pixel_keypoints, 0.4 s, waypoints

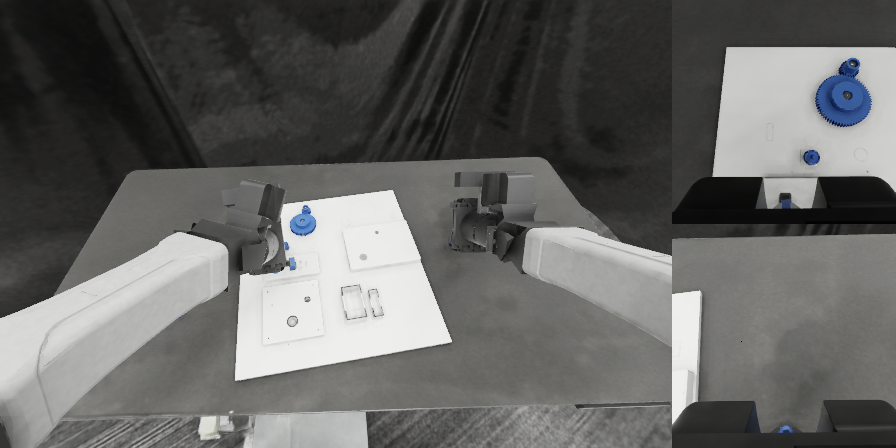R 260 36 615, 2 -13 99, 100 -1 -3, 10. L -127 82 576, -7 2 100, 99 -14 7, 6. Camera 544, -2 -61 -79

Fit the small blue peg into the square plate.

R646544500614525500624525500 L428587512442561508433562509
